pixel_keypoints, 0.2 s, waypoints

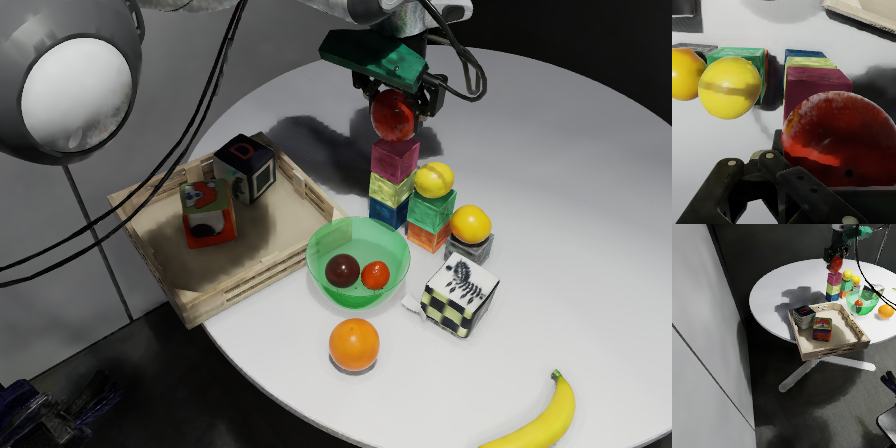R 90 -158 902, 5 63 78, -83 -41 39, 71. Camera 746, 0 -69 -73

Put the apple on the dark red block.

R562243500574353508544335491
